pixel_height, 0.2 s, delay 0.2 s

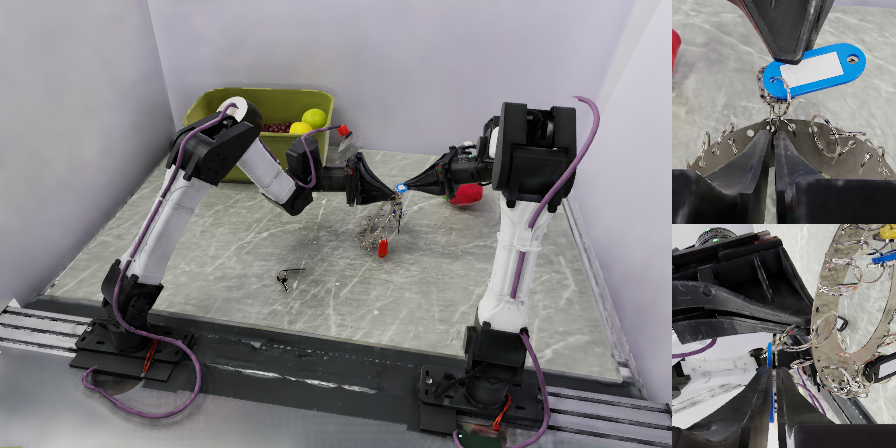R 160 549 825, -84 38 39, 31 92 -24, 4. L 116 579 833, 99 -9 -14, -14 -2 -99, 4. Camera 705, 0 62 78, 100 0 0

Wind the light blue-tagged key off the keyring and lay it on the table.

R415185154500501506496 L389193127500500500496
